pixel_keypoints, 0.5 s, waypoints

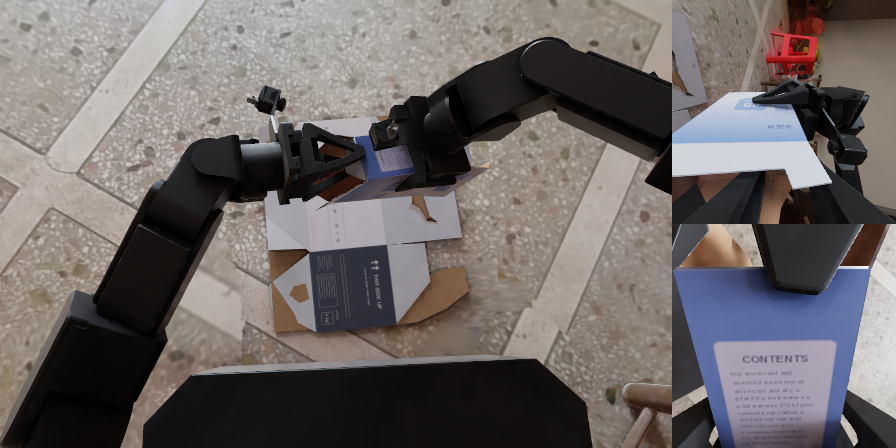R 82 -81 661, -50 32 80, -27 -94 20, 64. L 19 -79 603, 96 -12 27, 22 -32 -92, 40. Camera 950, 4 -24 -97

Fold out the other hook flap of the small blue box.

R639350532586444535573376532 L383409457489380463481405452
